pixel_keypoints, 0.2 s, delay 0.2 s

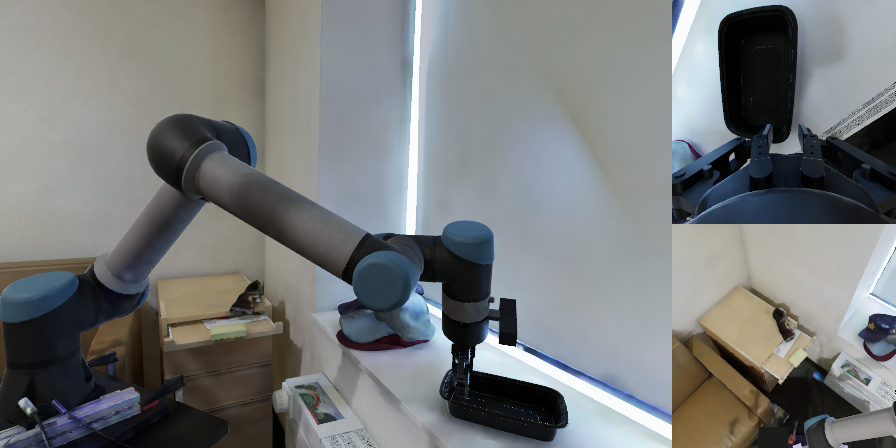R 230 282 719, 10 91 41, -36 41 -84, 35. Camera 506, 2 -99 -13

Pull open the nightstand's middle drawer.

R564617618564686592562708598
